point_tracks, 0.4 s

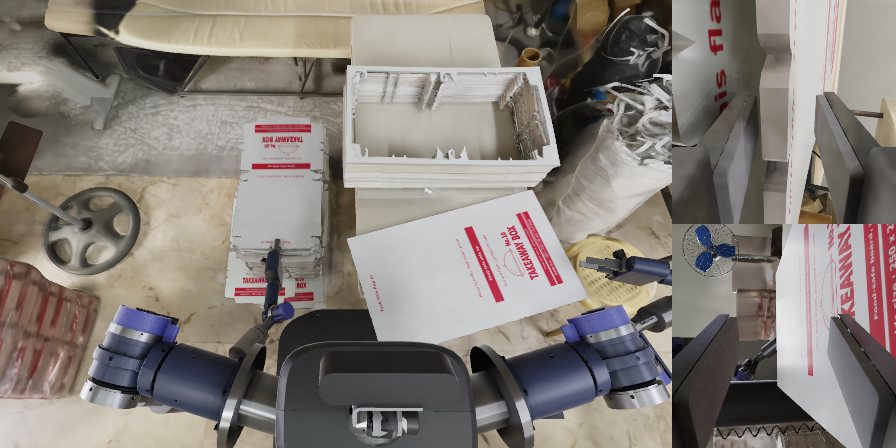R 747 114 1146, -95 -18 24, 17 33 93, 37. L -230 80 1533, 1 -79 61, -1 -61 -79, 23. Camera 1212, -1 -37 -93
0: (633.8, 270.9, 1.118)
1: (591.9, 260.1, 1.120)
2: (583.6, 264.7, 1.173)
10: (274.9, 270.3, 1.460)
11: (277.3, 241.0, 1.516)
12: (278.7, 247.3, 1.550)

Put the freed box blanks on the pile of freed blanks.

0: (633.0, 270.9, 1.120)
1: (591.2, 259.9, 1.123)
2: (583.0, 264.4, 1.175)
10: (272.4, 281.1, 1.427)
11: (275.0, 250.8, 1.483)
12: (276.5, 257.0, 1.518)
